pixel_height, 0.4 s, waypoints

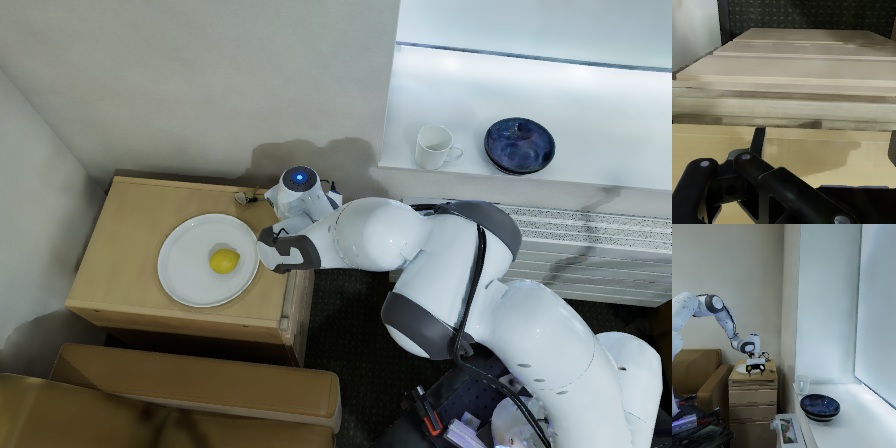R -117 1103 498, -11 99 3, -10 2 -99, 84. Camera 1321, -1 89 45, 100 1 0

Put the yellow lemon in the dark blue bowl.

R272243311502480492501
